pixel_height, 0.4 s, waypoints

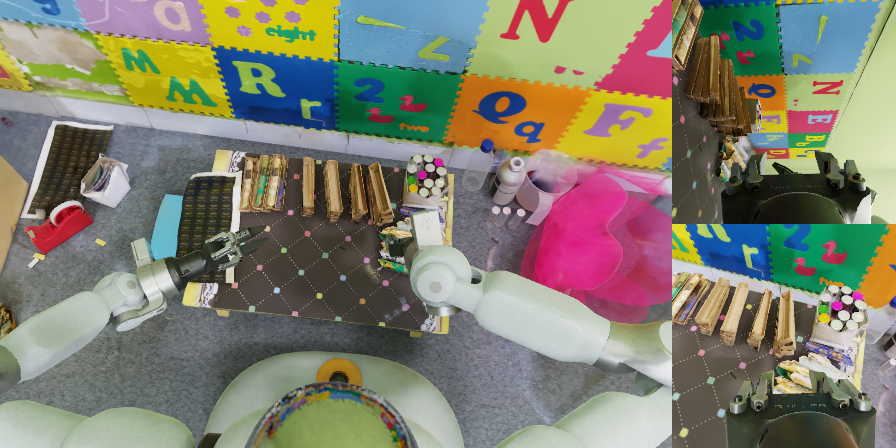R 141 1095 443, -11 82 57, 98 -1 20, 42. L -138 1058 426, 89 2 45, 2 -100 1, 60. Camera 1249, 1 92 39, 100 -1 0

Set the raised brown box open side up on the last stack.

done
